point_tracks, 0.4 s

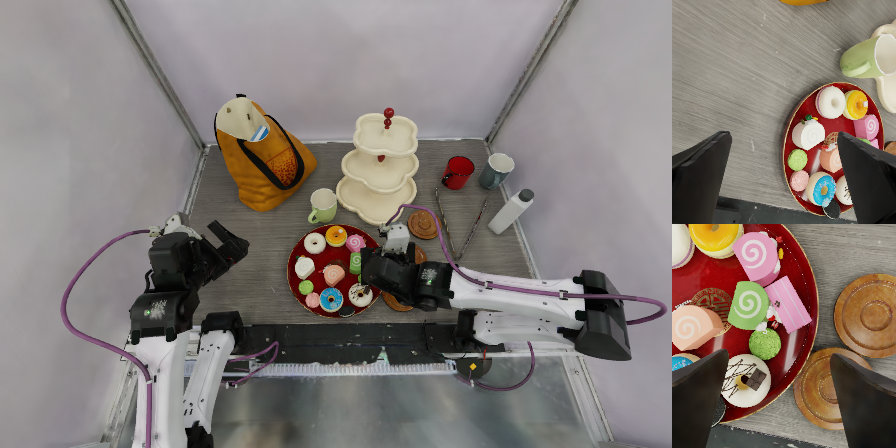R 118 109 770, -16 -33 93, 99 -11 13, 81. L -259 68 702, 0 -40 92, 79 -56 -24, 86. Camera 854, -2 -50 -87
0: (396.1, 289.5, 0.658)
1: (361.7, 267.5, 0.763)
2: (398.4, 262.5, 0.776)
10: (209.6, 280.4, 0.592)
11: (245.1, 240.0, 0.689)
12: (214.3, 263.4, 0.715)

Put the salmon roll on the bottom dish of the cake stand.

0: (369.4, 291.7, 0.667)
1: (336.3, 271.9, 0.767)
2: (369.6, 261.4, 0.783)
